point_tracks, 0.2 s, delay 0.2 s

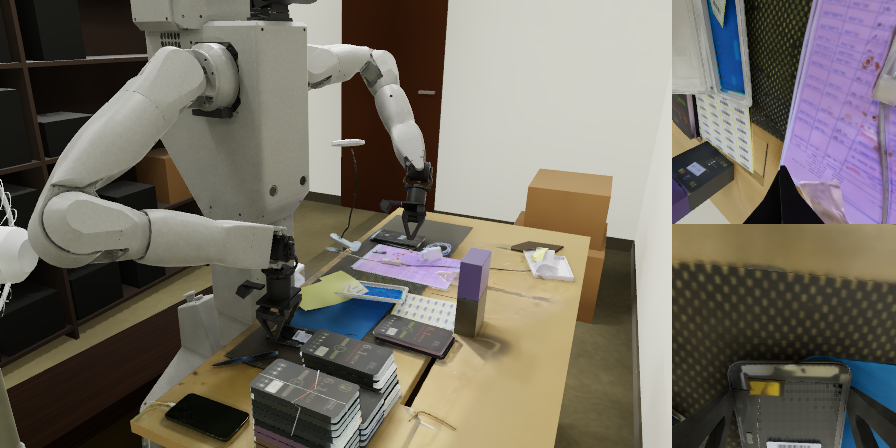R -132 248 1240, -1 94 34, 37 -31 88, 70. L 221 36 1550, -18 94 -29, 21 32 92, 0. Camera 679, 0 -94 -34
0: (279.0, 283.1, 1.199)
1: (271.2, 338.3, 1.201)
2: (288.6, 319.8, 1.279)
10: (416.1, 198.7, 1.584)
11: (411.0, 237.3, 1.559)
12: (410.5, 235.3, 1.541)

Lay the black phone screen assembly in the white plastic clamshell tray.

0: (295.7, 259.9, 1.212)
1: (289.8, 314.1, 1.216)
2: (304.0, 298.3, 1.290)
10: (416.2, 198.6, 1.584)
11: (411.1, 237.3, 1.559)
12: (410.6, 235.2, 1.540)
